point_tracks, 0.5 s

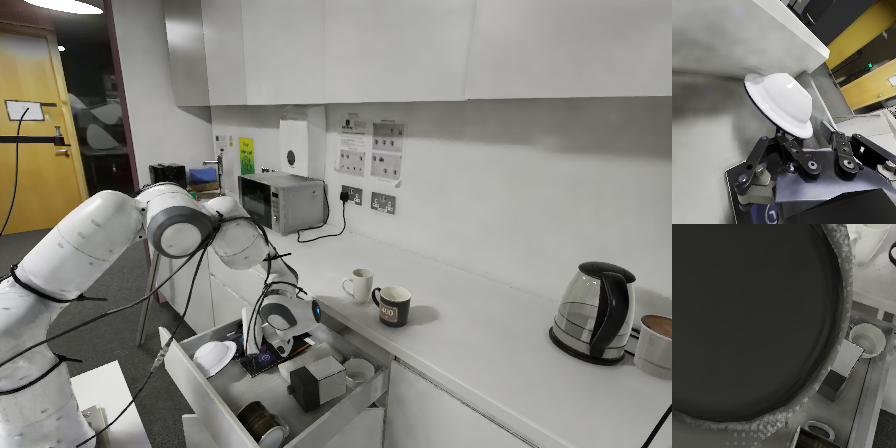R -342 398 1067, -85 42 32, -22 -83 51, 64. Camera 578, 2 -95 -30
0: (259.3, 334.9, 1.028)
1: (231.4, 359.9, 1.045)
2: (230.0, 333.4, 1.088)

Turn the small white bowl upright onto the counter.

0: (261.3, 326.2, 1.047)
1: (236.0, 352.1, 1.068)
2: (227.9, 327.3, 1.087)
